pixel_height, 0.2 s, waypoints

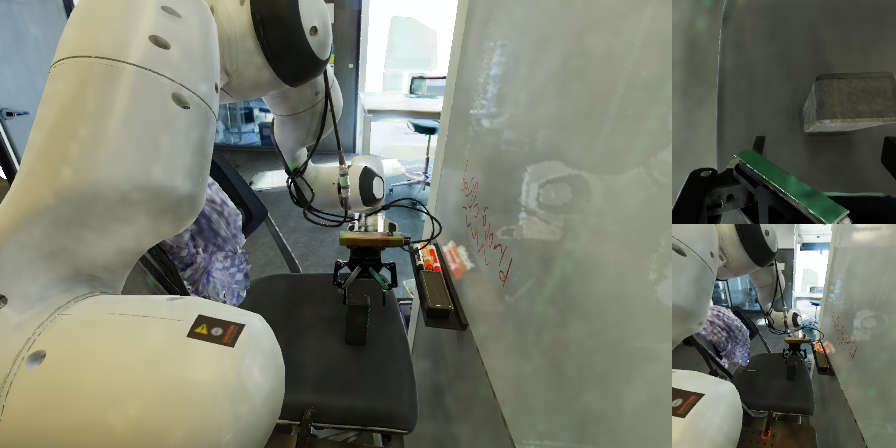R 74 526 611, -1 90 -45, -100 3 8, 84. Camera 583, 1 45 89, 100 -1 0

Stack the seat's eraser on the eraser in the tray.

R357318060537499502500
